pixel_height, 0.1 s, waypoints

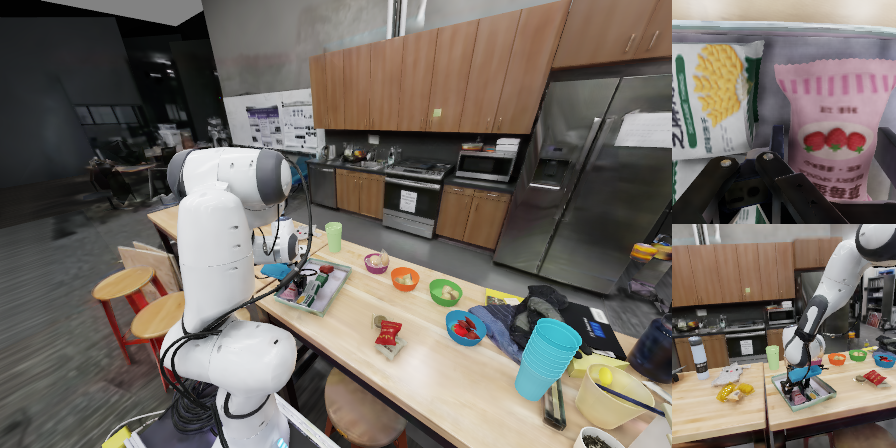R -217 683 757, 0 100 -1, -91 0 42, 62. Camera 701, -2 44 90, 100 5 0

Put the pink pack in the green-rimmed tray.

R293291017501500500500
